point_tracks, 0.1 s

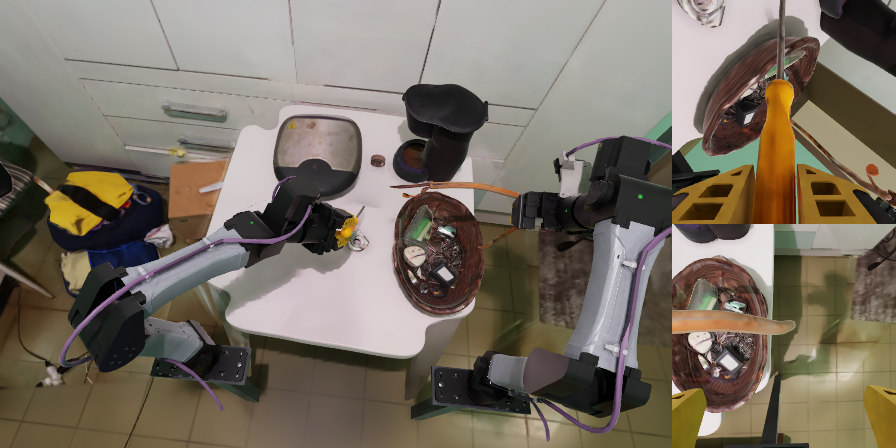R 396 -13 759, 3 5 100, 99 10 -3, 93. L 25 9 857, 74 0 68, 27 -92 -29, 20. Camera 965, 1 -48 -88
0: (585.0, 212.0, 0.639)
1: (517.1, 214.3, 0.760)
2: (578.2, 220.1, 0.757)
10: (302.8, 228.3, 0.776)
11: (350.3, 219.4, 0.851)
12: (345.0, 236.8, 0.863)

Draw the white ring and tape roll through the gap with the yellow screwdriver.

0: (585.0, 212.0, 0.639)
1: (517.1, 214.3, 0.760)
2: (578.2, 220.1, 0.756)
10: (302.8, 227.7, 0.773)
11: (349.2, 222.7, 0.851)
12: (346.6, 231.4, 0.857)
